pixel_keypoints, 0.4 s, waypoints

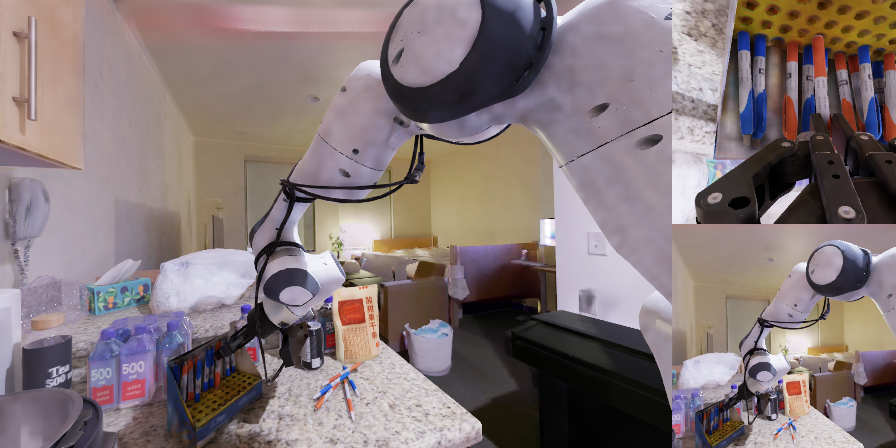R -263 297 582, -77 62 14, -16 2 -99, 11. Camera 417, -2 -100 1

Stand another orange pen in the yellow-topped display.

R425653502390693492385700511
